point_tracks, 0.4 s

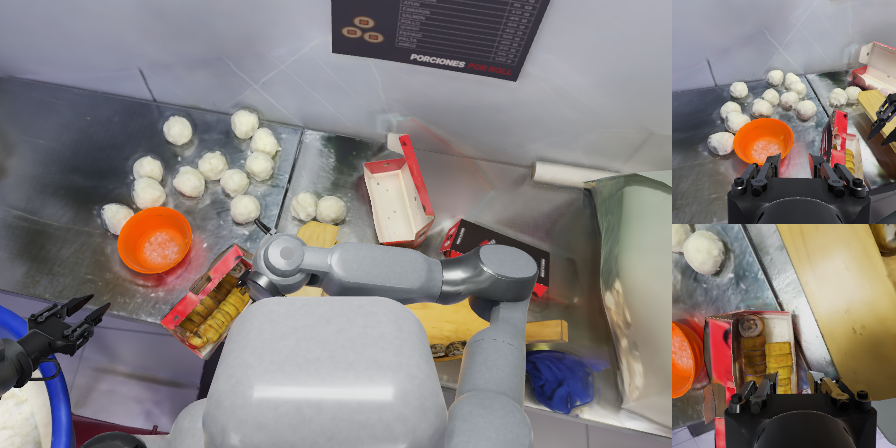R -172 154 1185, -31 29 91, 76 65 5, 37. L -421 139 1026, 36 -39 85, 90 38 -20, 37. Camera 1253, -1 -43 -90
0: (262.6, 288.5, 1.076)
1: (240.5, 290.7, 1.184)
2: (261.9, 308.8, 1.186)
10: (43.9, 341.2, 0.924)
11: (110.4, 309.4, 1.020)
12: (84.0, 296.2, 1.032)

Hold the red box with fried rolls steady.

0: (260.9, 289.5, 1.091)
1: (243.4, 295.1, 1.199)
2: (257.5, 307.1, 1.200)
10: (60.9, 341.8, 0.934)
11: (121.3, 308.9, 1.032)
12: (105.1, 300.2, 1.039)
